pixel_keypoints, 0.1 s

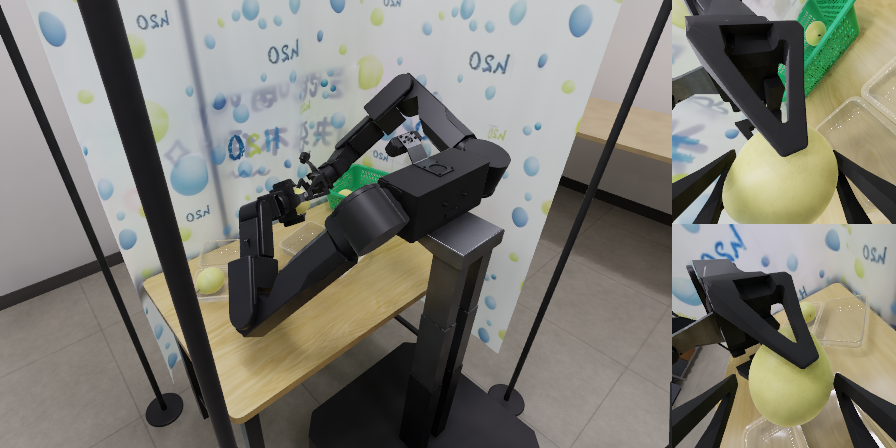R -107 -83 1264, -67 65 -36, -50 -4 87, 89. L -118 -74 1261, 41 -19 89, 32 95 6, 87. Camera 864, 0 -83 -56

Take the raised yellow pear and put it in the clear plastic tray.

R494423503477457500461459506 L442473500467486499457441499
